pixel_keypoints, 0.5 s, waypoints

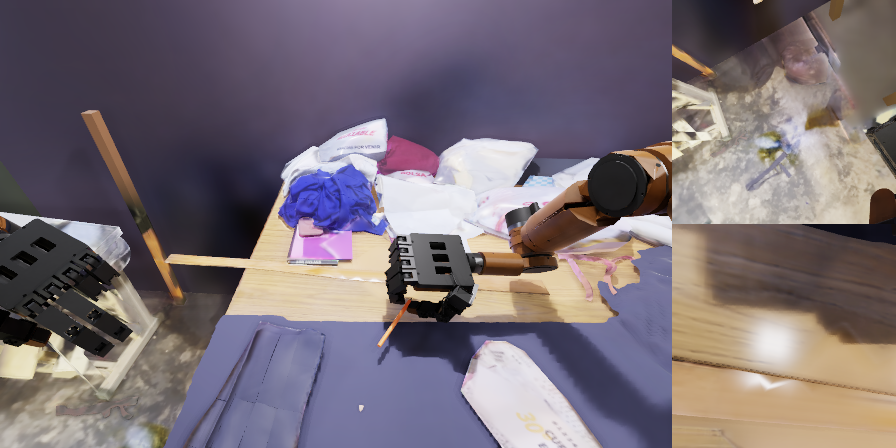R 153 186 689, -20 75 62, 81 49 -33, 12, tips -96 -82 140, -84 -96 139, -55 -106 136, -37 -90 42, -19 -109 35. L -473 192 519, -11 79 60, 97 -5 25, 101, tips -97 62 158, -140 167 148, -116 190 146, -37 90 42, -18 109 35. Base. Camera 601, 0 -80 -60

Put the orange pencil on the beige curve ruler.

R686640317644685335657696339t500500500i501501500r500500500l500500500 L203594500274653498198667501t500500500i500500499m500500500r500500500l500500501 B500500500
